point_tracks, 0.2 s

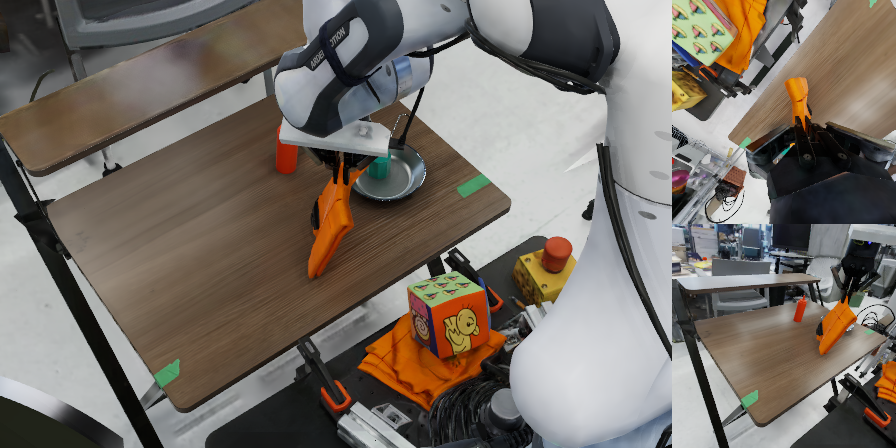R 8 -70 1237, 1 63 78, -98 -13 12, 9. Camera 1089, 0 -63 -78
0: (340.7, 112.6, 1.144)
1: (351.7, 175.7, 1.235)
2: (331.2, 173.2, 1.239)

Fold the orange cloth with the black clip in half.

0: (308.2, 114.3, 1.157)
1: (317.3, 176.5, 1.249)
2: (303.3, 174.6, 1.252)
